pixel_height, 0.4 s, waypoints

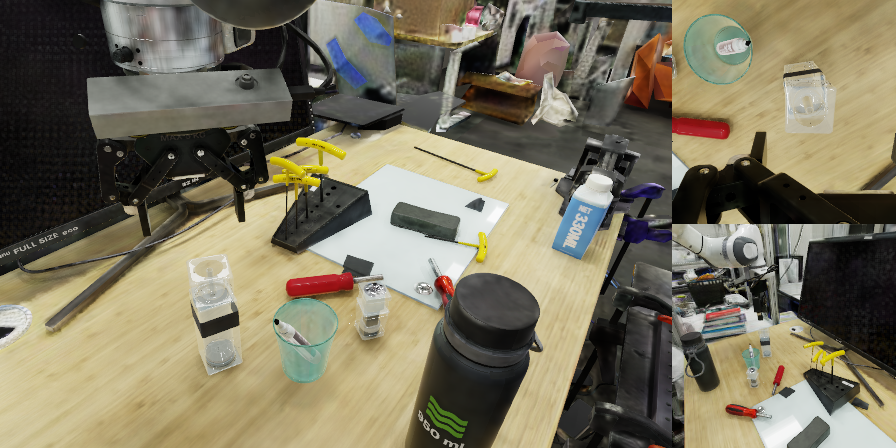R -131 264 382, -1 100 1, -93 0 -36, 88. Camera 472, 3 55 83, 100 -6 0

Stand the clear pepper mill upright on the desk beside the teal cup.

R198226207500500500499
